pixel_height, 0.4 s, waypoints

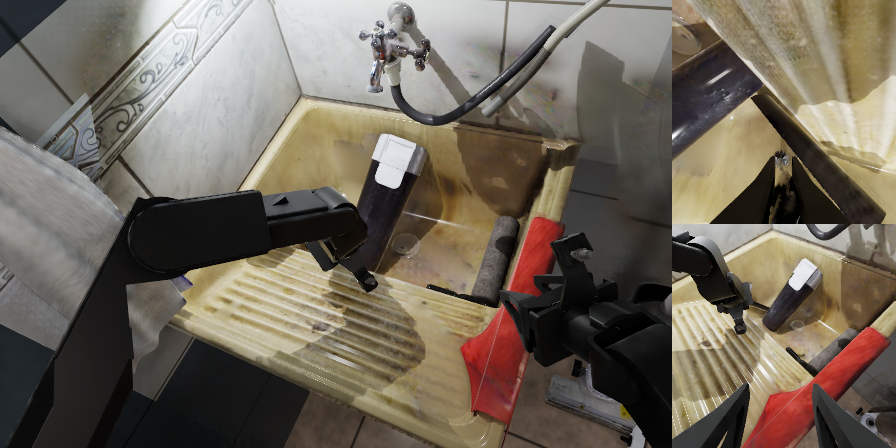R 113 559 264, -41 52 74, 91 16 39, 47. L -178 772 498, -31 85 42, -81 0 -58, 13. Camera 986, -18 80 57, 98 21 0

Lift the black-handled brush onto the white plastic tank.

R524291427500500500501 L331247213500500501487
